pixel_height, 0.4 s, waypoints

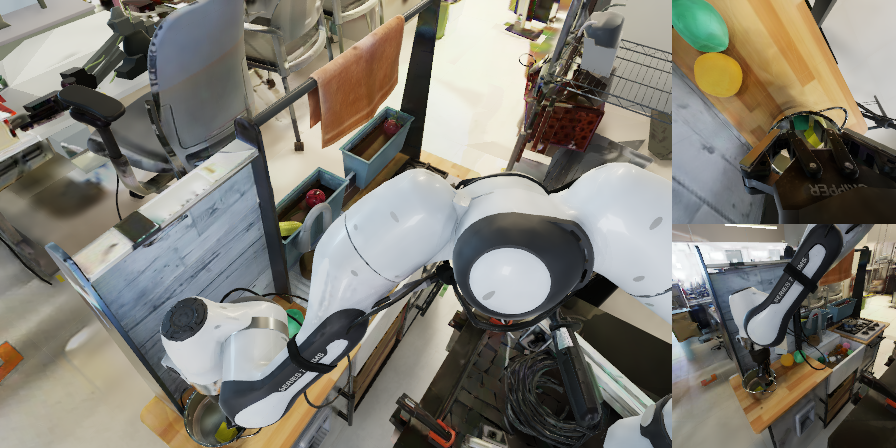R -191 881 315, 6 100 1, 35 -1 -94, 37. Camera 933, 0 74 67, 100 0 0

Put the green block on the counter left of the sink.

R237410032500500501501
